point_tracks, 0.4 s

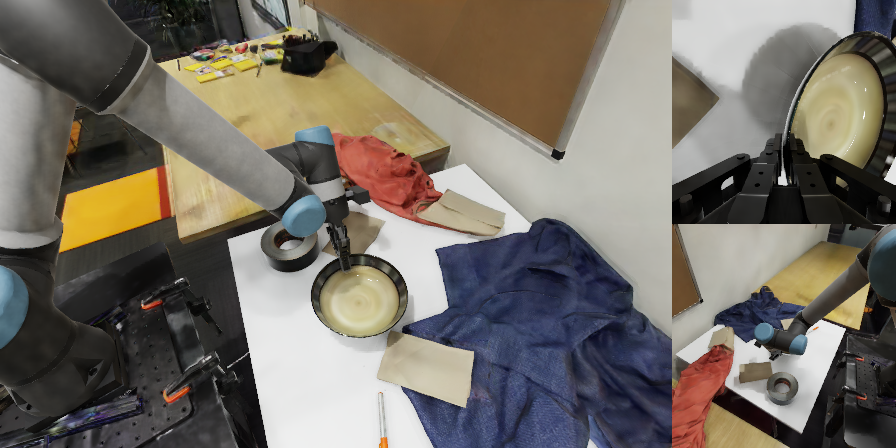R 20 87 811, 23 94 27, 21 22 -95, 5. Camera 711, -10 -70 -71
0: (332.4, 212.6, 0.779)
1: (343.4, 260.8, 0.823)
2: (345.9, 264.4, 0.799)

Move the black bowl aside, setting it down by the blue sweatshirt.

0: (331.4, 205.7, 0.765)
1: (343.1, 255.3, 0.807)
2: (345.1, 258.1, 0.788)
